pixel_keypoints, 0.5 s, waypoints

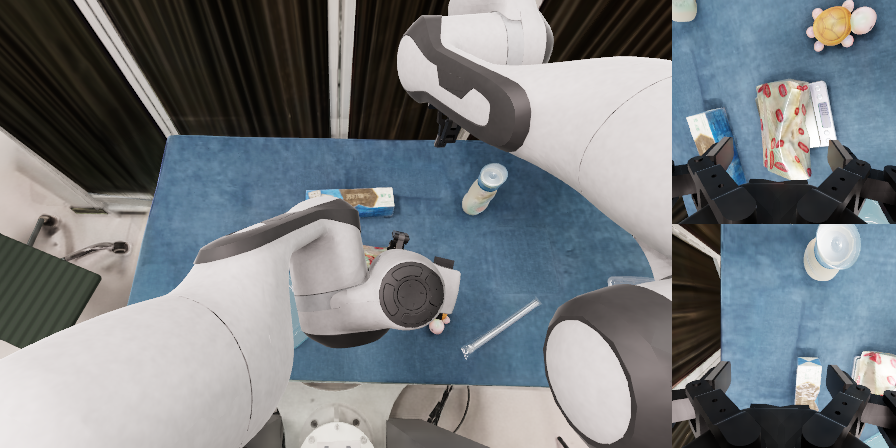R 198 -196 753, 0 39 92, 3 92 -39, 85. L 101 88 729, 7 4 100, -22 97 -3, 85. Camera 850, 0 -39 -92

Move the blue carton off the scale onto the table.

R617285501597323499604384502 L555580492544610493555534494
